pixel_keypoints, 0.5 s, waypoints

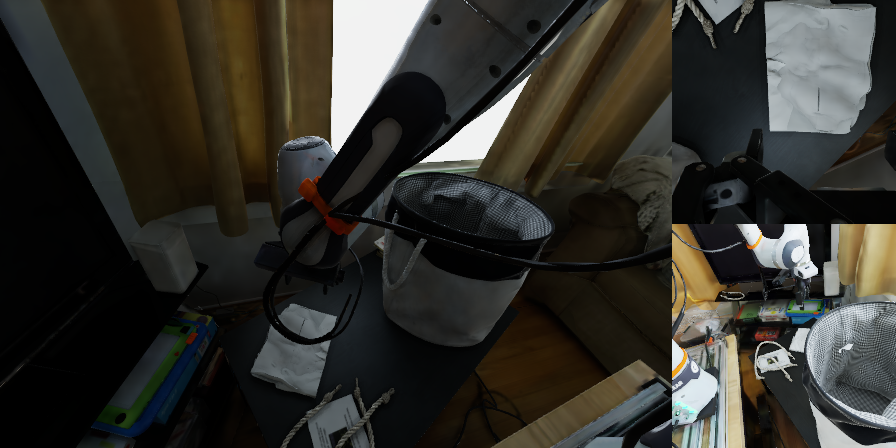R -67 148 609, -5 80 60, -96 -20 19, 89. Camera 794, 6 -80 -60

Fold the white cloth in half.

R469537502491602503451586501
